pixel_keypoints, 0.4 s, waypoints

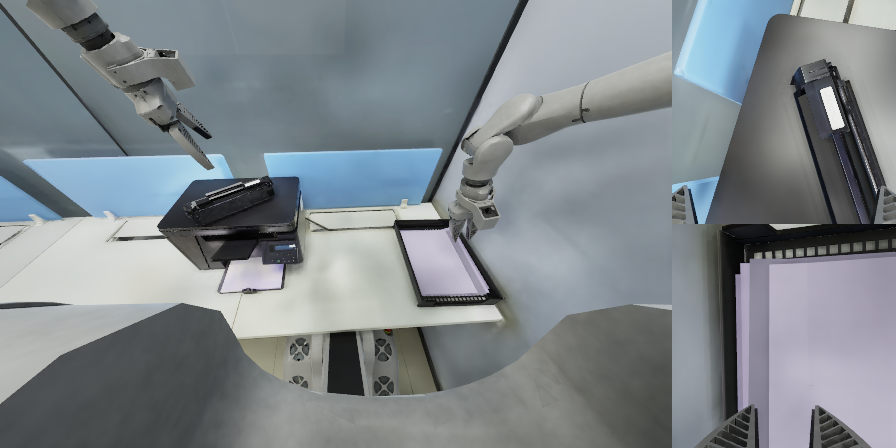R 440 45 657, 30 65 69, -95 21 22, 34. L -361 -208 530, 15 42 90, 34 83 -44, 119. Base. Head 0 47. Camera 678, 0 -68 -73

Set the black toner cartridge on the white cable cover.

R631479486635512487614517491 L333329500374414503372368496 B500500500 E500500
